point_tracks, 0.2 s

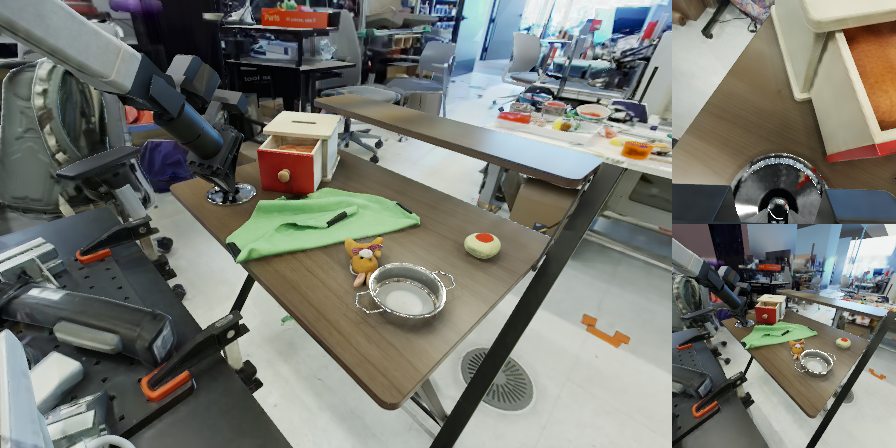R -222 -73 668, 25 31 92, 91 25 -33, 16. Camera 330, 3 -84 -55
0: (187.6, 158.9, 0.558)
1: (219.7, 186.2, 0.674)
2: (233.8, 189.9, 0.662)

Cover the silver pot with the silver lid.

0: (166.6, 114.0, 0.500)
1: (210.7, 150.5, 0.615)
2: (219.1, 152.4, 0.608)
